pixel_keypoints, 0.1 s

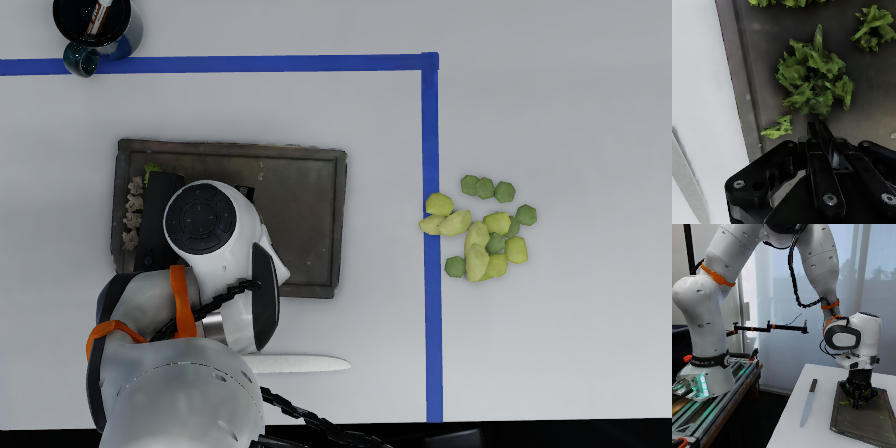R -127 19 1090, 0 6 100, 16 -99 6, 8. Camera 1117, 0 -7 -100

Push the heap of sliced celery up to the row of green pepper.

R383511504394535504398501504
